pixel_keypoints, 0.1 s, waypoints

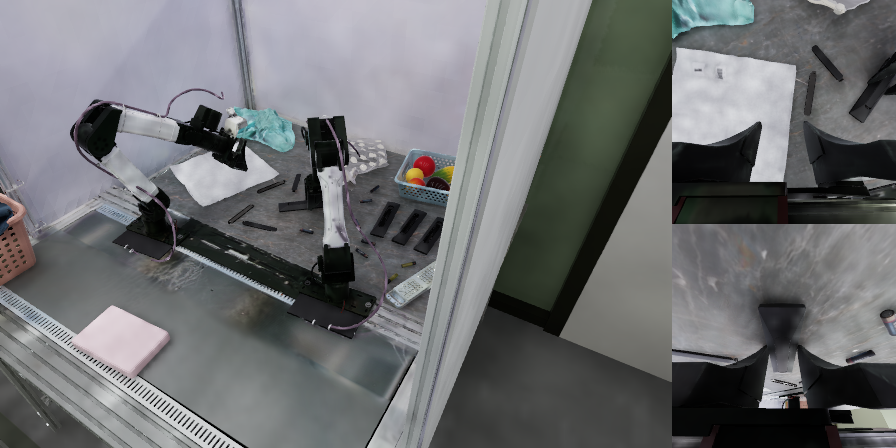R -81 -72 1486, 0 77 63, 17 62 -76, 44. L -330 -207 1509, 54 12 83, 72 44 -53, 70. Camera 902, 0 -77 -64

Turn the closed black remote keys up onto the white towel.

R475406477475446475475451498 L376388501415411489398403500
